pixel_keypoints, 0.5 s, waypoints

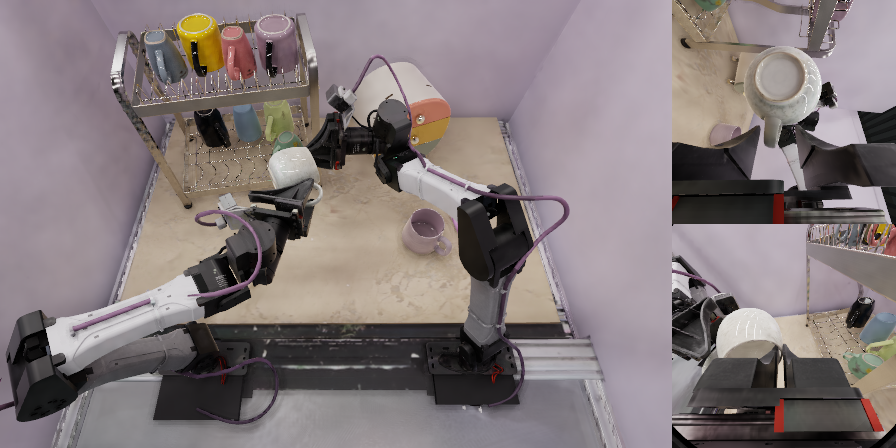R -74 -144 730, -99 5 -10, -10 -75 65, 6. L -59 -60 678, 21 -79 57, 0 -59 -81, 56. Camera 858, 1 -49 -87

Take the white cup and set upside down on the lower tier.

R521398502466404505465396500 L453525498469431497473466492
